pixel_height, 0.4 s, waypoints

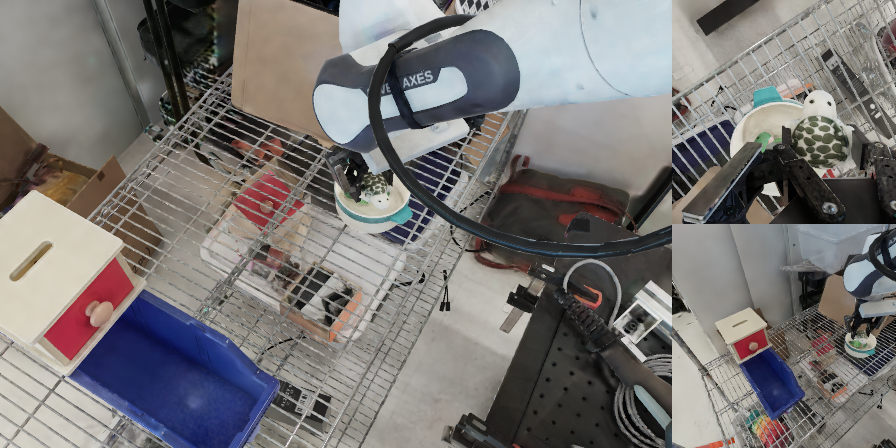R 53 721 526, 2 100 -9, -87 -3 -49, 51. Camera 847, 0 84 54, 100 0 0

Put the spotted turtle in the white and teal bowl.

R372173117500516498460
